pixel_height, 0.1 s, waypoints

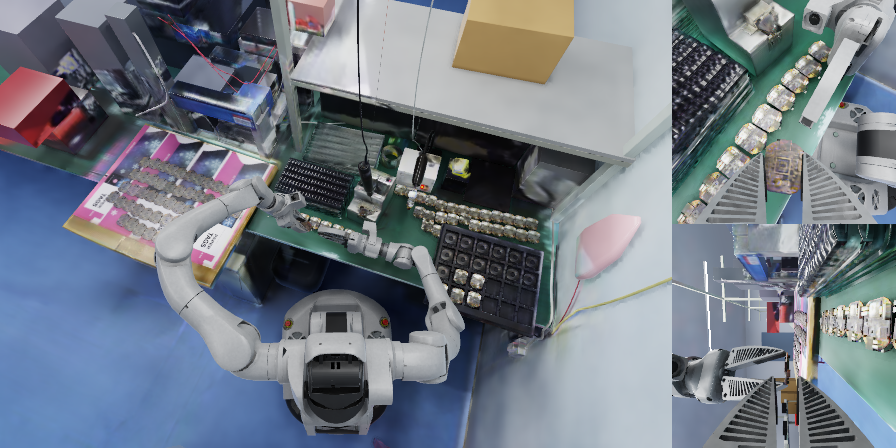R -62 1288 630, -95 0 30, 0 100 0, 24. L -135 1274 652, 40 91 9, 24 -1 -97, 42. Camera 1406, 0 89 46, 100 1 0

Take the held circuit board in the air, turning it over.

R310228118500499500496 L304225132500499500494
